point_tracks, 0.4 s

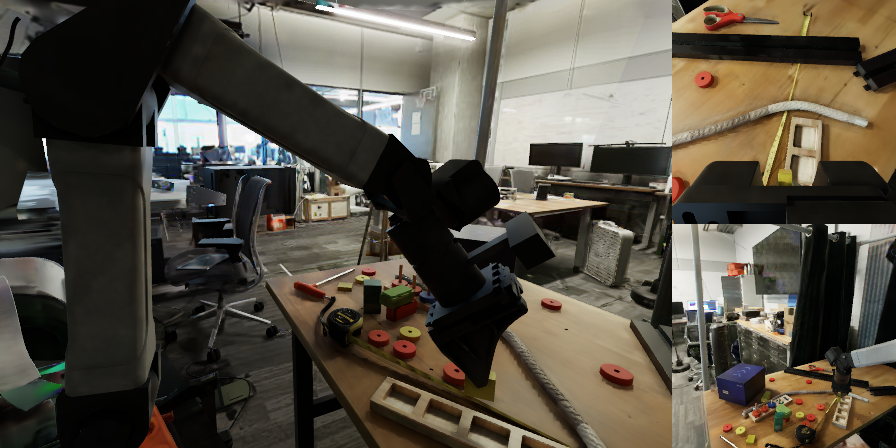R 162 171 382, 59 81 -5, -40 24 -89, 13. Camera 316, 1 -98 -22
0: (413.6, 287.4, 0.387)
1: (476.7, 363.6, 0.396)
2: (476.1, 381.6, 0.367)

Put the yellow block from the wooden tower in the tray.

0: (424.8, 299.5, 0.377)
1: (491.0, 386.7, 0.371)
2: (488.7, 398.6, 0.354)
